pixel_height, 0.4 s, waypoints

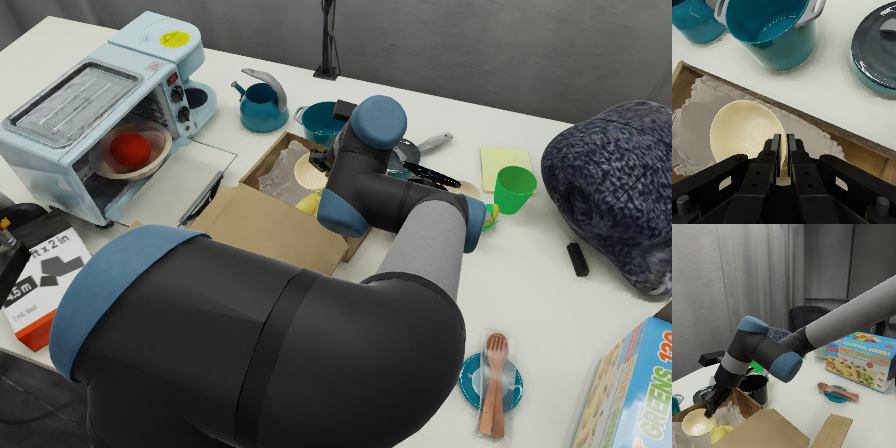R -6 685 649, -23 85 47, 96 29 -6, 6. Camera 777, 0 79 61, 100 0 0

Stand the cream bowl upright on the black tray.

R335145184500502500494
